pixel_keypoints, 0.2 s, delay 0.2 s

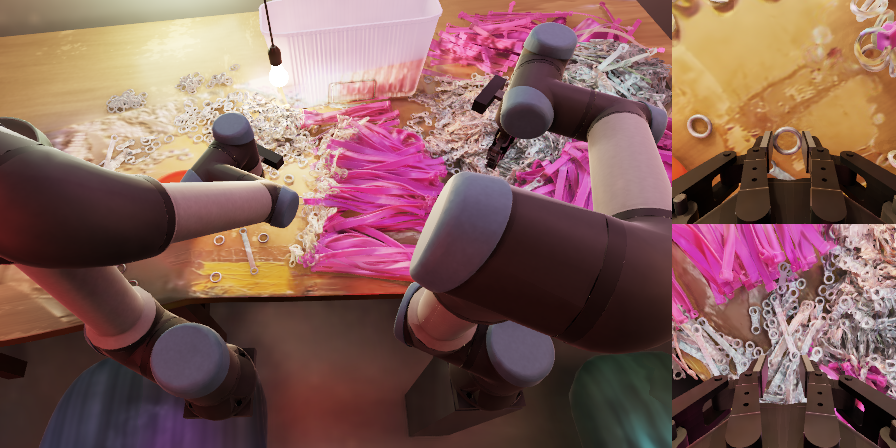R 357 -149 919, 2 52 86, 61 -68 40, 30. L -198 -37 1057, 2 52 85, 84 45 -29, 27. Camera 942, -2 -51 -86

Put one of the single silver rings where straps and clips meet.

R678341500653412498666389501 L414422468426470475420464468
